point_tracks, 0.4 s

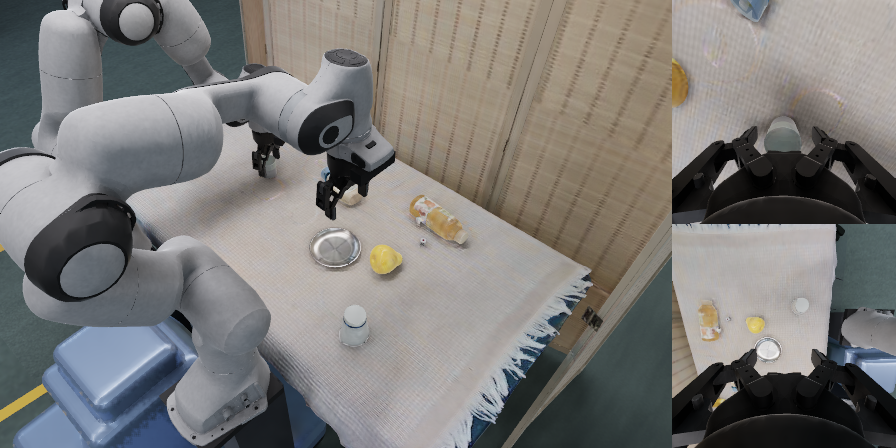R 23 -41 1028, 2 67 74, -71 53 -46, 85. L -204 -180 1544, 0 68 74, -38 68 -63, 85. Camera 1057, 0 -67 -74
0: (346.9, 159.1, 0.939)
1: (364.7, 191.0, 1.053)
2: (328.9, 217.5, 1.004)
10: (265.4, 133.9, 1.456)
11: (261.6, 176.1, 1.512)
12: (277.3, 155.3, 1.577)

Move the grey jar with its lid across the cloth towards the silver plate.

10: (265.0, 135.1, 1.463)
11: (261.2, 177.1, 1.519)
12: (276.7, 156.1, 1.584)
